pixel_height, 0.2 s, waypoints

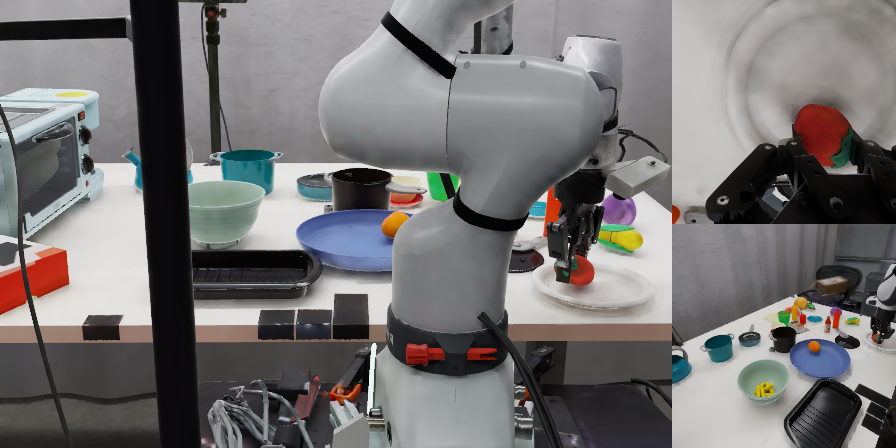R 355 455 1164, 1 100 0, -66 0 -75, 44. Camera 480, 0 31 95, 100 0 0

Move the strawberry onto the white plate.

R572272025500500500524
